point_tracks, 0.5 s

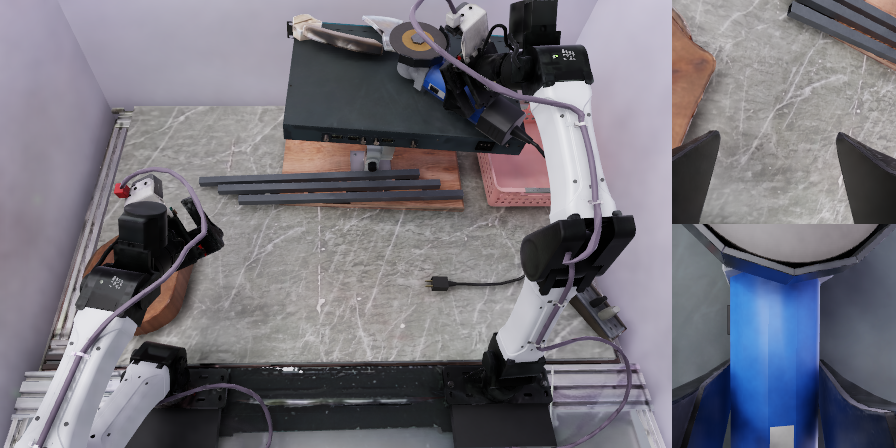R 222 -240 874, -47 -21 86, 70 -68 22, 58. L -256 29 876, 4 -37 93, 90 -39 -19, 88. Camera 958, 2 -52 -85
0: (509.4, 91.0, 0.772)
1: (444.0, 105.8, 0.866)
2: (471.7, 79.4, 0.883)
10: (172.4, 270.5, 0.764)
11: (220.8, 228.5, 0.865)
12: (170.7, 251.5, 0.886)

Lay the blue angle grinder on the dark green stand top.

0: (524.6, 86.8, 0.761)
1: (463.8, 96.0, 0.862)
2: (485.6, 78.6, 0.872)
10: (172.4, 270.5, 0.764)
11: (220.8, 228.4, 0.865)
12: (170.7, 251.4, 0.886)
